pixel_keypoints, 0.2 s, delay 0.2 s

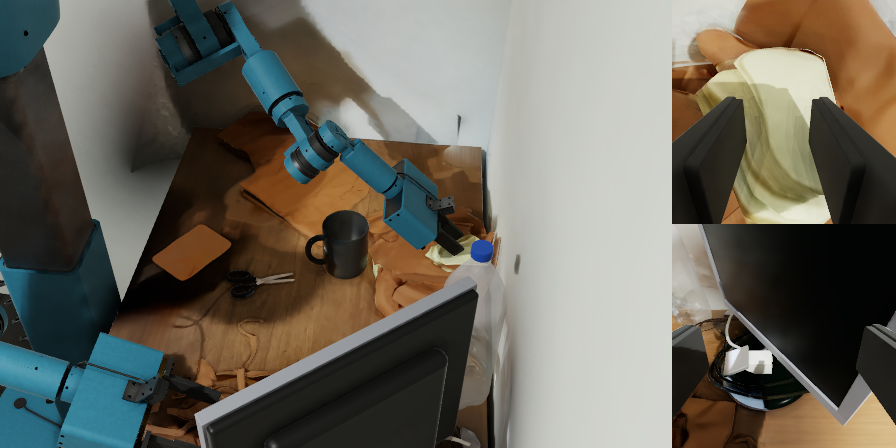R -165 246 998, 93 33 17, -11 69 -71, 72. L 209 30 1427, 71 58 40, -11 65 -75, 29. Camera 1105, 0 -73 -68

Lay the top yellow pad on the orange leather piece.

R273754500 L574476494620558488619511503
